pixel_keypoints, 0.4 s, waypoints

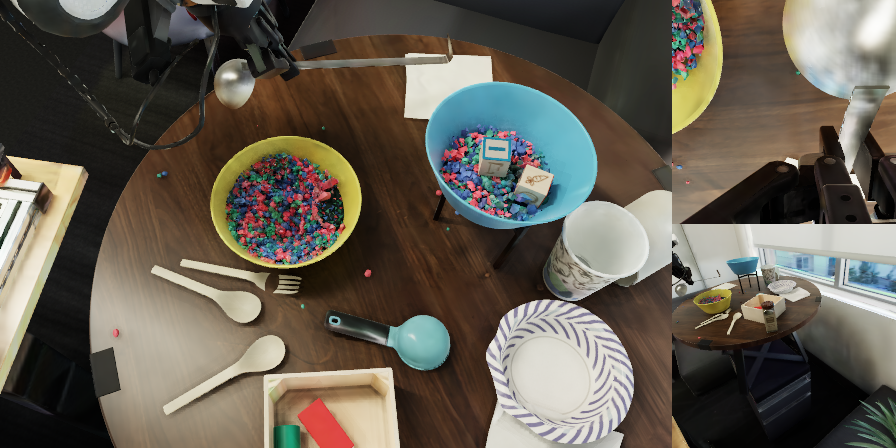R -60 -191 711, 40 32 86, -23 -87 43, 13. Camera 668, 0 -45 -89

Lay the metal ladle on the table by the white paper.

R383195544440292541438274533
